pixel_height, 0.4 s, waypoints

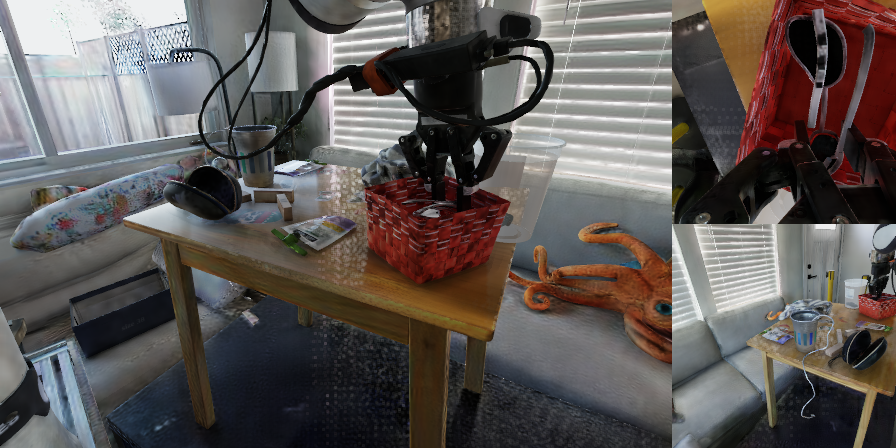R 142 153 418, 10 99 -11, -66 15 73, 31. Camera 226, -1 39 92, 100 2 0

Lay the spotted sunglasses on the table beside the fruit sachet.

R414148133503489501469
